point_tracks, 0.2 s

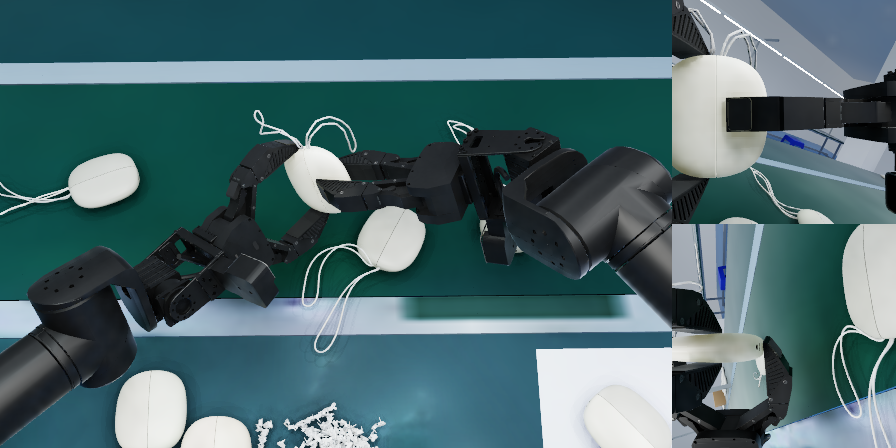R -3 -55 832, -84 -6 53, -42 69 -59, 28. L -26 -70 863, 65 -65 39, 33 70 63, 101. Camera 861, 0 -50 -87
0: (421.2, 182.2, 0.768)
1: (341.5, 167.4, 0.846)
2: (325.3, 192.6, 0.818)
10: (251.2, 230.7, 0.816)
11: (331.9, 203.7, 0.901)
12: (298.9, 132.8, 0.825)

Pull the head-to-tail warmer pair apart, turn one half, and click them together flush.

0: (418.7, 182.8, 0.768)
1: (334.4, 175.2, 0.838)
2: (327.9, 186.2, 0.827)
10: (255.7, 231.8, 0.811)
11: (332.7, 193.7, 0.881)
12: (310.8, 146.5, 0.831)
